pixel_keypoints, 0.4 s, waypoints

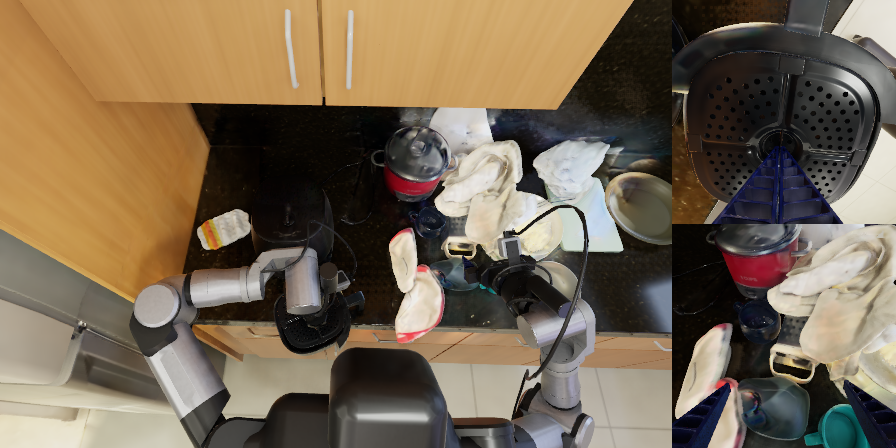R 378 77 1002, -17 -44 88, 98 -19 9, 103. L -66 231 1014, 4 43 90, 52 77 -39, 4. Camera 1122, -1 -44 -90

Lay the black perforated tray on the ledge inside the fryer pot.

L470620526476640525474632522
